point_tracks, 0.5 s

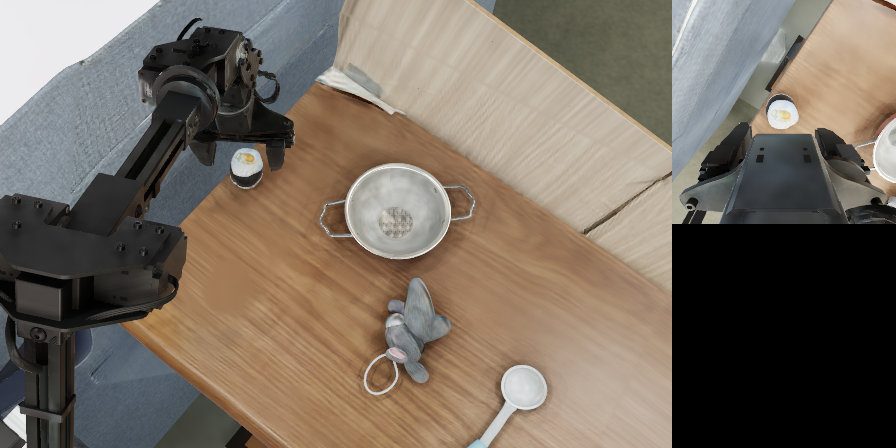R -86 -67 842, 2 41 91, 100 6 -6, 56. Camera 803, 0 -42 -91
0: (224.8, 79.4, 0.733)
1: (201.6, 149.0, 0.844)
2: (283.4, 153.8, 0.840)

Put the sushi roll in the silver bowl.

0: (229.8, 98.5, 0.771)
1: (209.3, 162.6, 0.882)
2: (283.3, 167.1, 0.878)
